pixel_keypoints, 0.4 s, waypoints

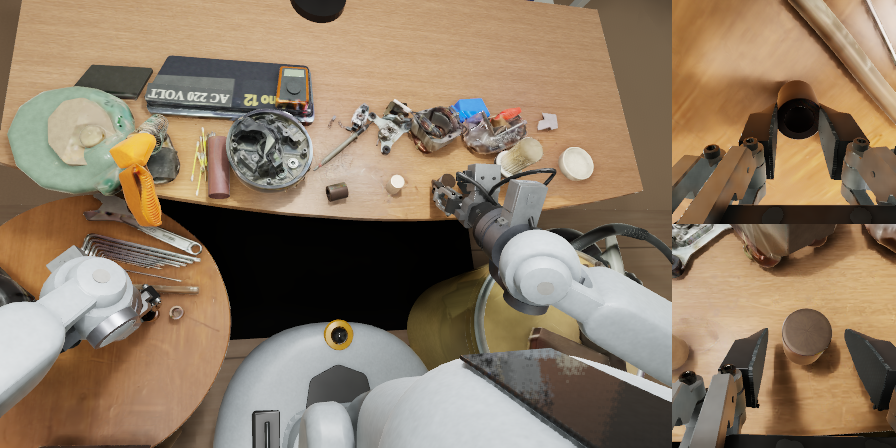R 215 -78 781, -16 -45 88, 98 3 20, 54. L -353 169 759, -18 27 95, 70 -64 32, 27. Camera 705, 20 -25 -95

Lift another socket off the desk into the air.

R639478500600438505618441496 L295626501330613506297654495
